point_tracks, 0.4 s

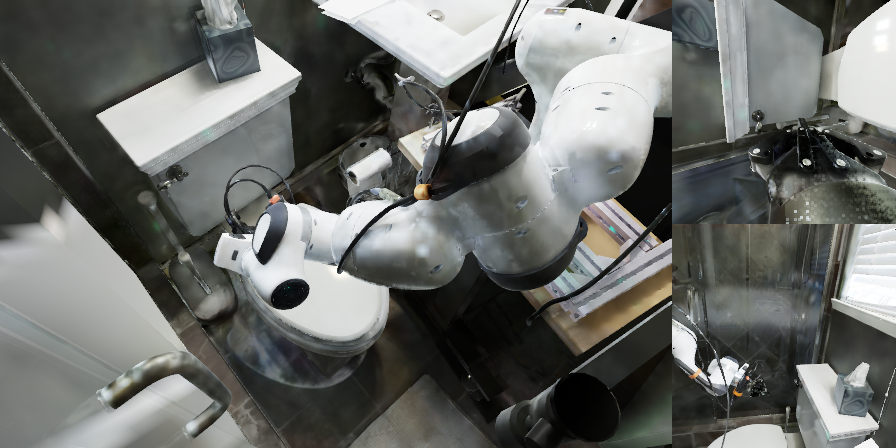R -238 -3 1008, -47 -35 81, 36 76 54, 0. Camera 1161, 0 -53 -85
0: (250.1, 242.6, 0.911)
1: (232.2, 219.5, 1.003)
2: (236.3, 226.1, 1.014)

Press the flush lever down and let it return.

0: (220.1, 232.2, 0.896)
1: (201.5, 211.3, 0.985)
2: (206.2, 217.9, 0.996)
